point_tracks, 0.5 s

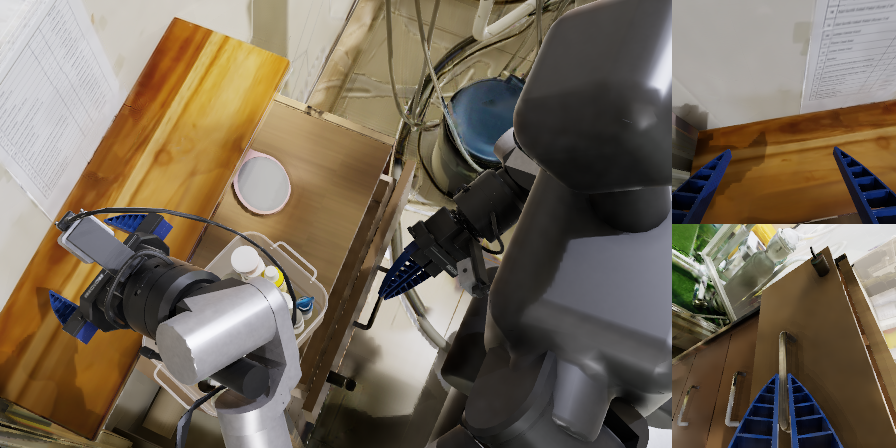R 78 99 1270, -74 65 17, -57 -47 -68, 8. L -299 45 1004, -70 -21 68, 53 -80 30, 102. Camera 1112, 0 -33 -95
0: (447.3, 238.1, 1.250)
1: (391.9, 293.2, 1.280)
2: (382.2, 285.6, 1.261)
10: (141.6, 287.7, 0.922)
11: (118.2, 220.9, 1.022)
12: (55.4, 303.2, 0.986)

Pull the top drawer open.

0: (469.2, 245.1, 1.242)
1: (414.6, 301.3, 1.272)
2: (406.9, 295.8, 1.260)
